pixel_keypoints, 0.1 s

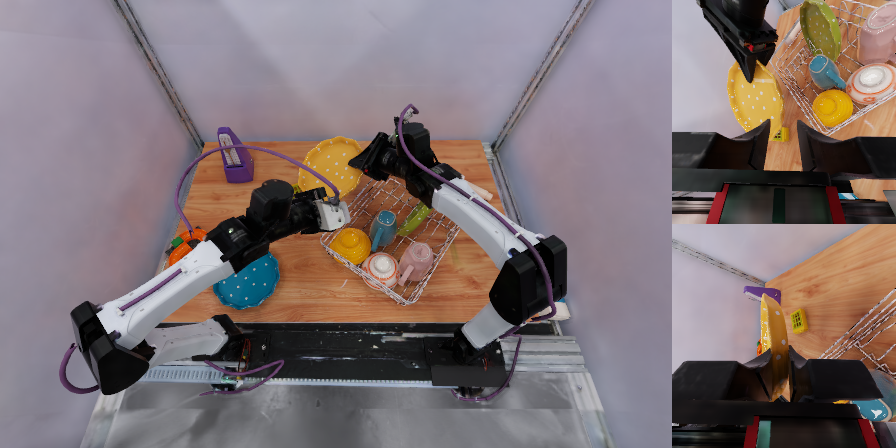R 53 -159 775, -56 -41 72, 67 29 68, 19. L -26 -44 707, 71 -31 63, 28 95 15, 42. Camera 855, -2 -51 -86

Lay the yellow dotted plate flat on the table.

R551430500518409510523413493 L451494510494491512488454511
